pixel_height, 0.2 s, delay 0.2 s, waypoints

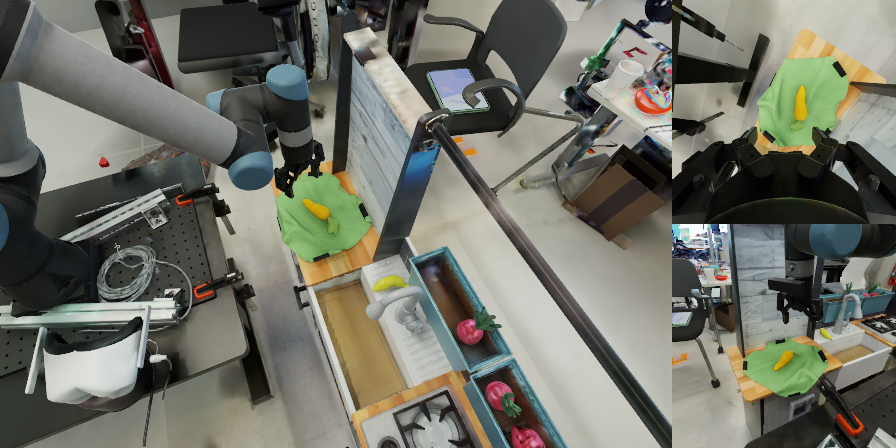R -82 708 542, 3 99 -10, 66 6 75, 85. Camera 891, 0 86 51, 100 0 0

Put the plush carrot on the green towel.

R303185183501501500501
